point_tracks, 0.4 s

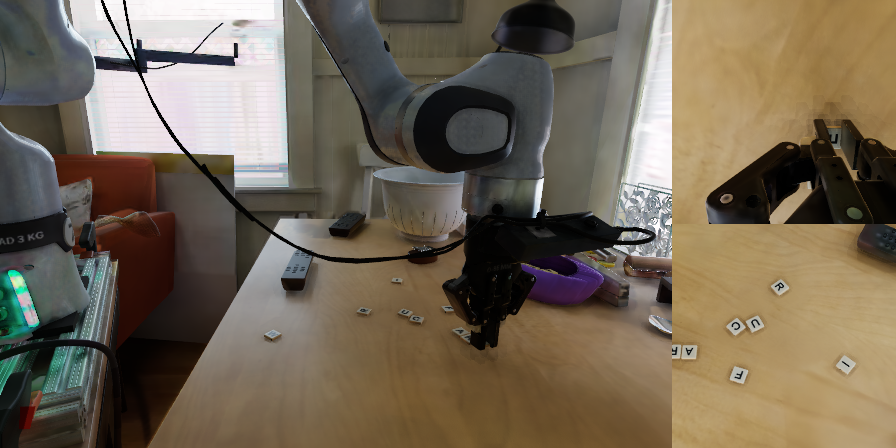R 196 150 552, -1 97 25, -92 9 -37, 17. Camera 316, 0 -96 -27
0: (494.0, 251.0, 0.521)
1: (495.6, 334.7, 0.559)
2: (473.3, 340.2, 0.545)

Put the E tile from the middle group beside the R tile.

0: (496.3, 256.2, 0.526)
1: (494.4, 338.4, 0.565)
2: (478.4, 343.0, 0.554)
